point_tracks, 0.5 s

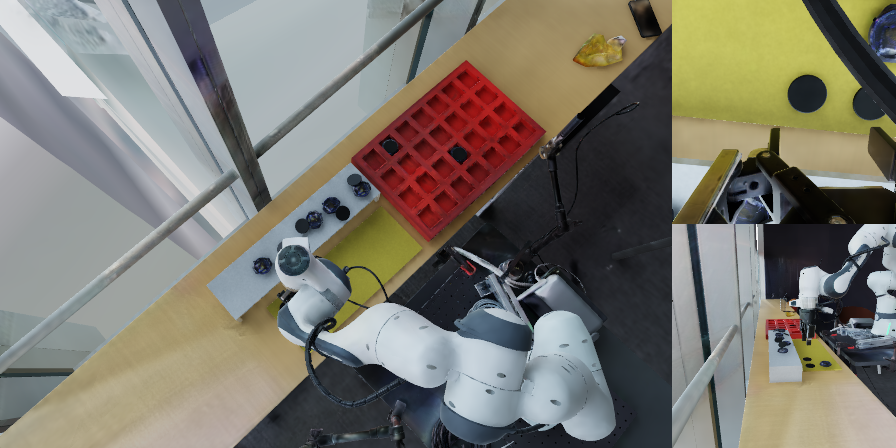R -94 166 1370, -1 28 96, -65 73 -22, 68. Camera 1466, 1 -28 -96
0: (299.0, 277.3, 1.254)
1: (312.3, 272.9, 1.379)
2: (290.7, 297.3, 1.360)

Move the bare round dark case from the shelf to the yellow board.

0: (286.6, 269.9, 1.232)
1: (295.0, 262.5, 1.360)
2: (286.3, 294.1, 1.336)
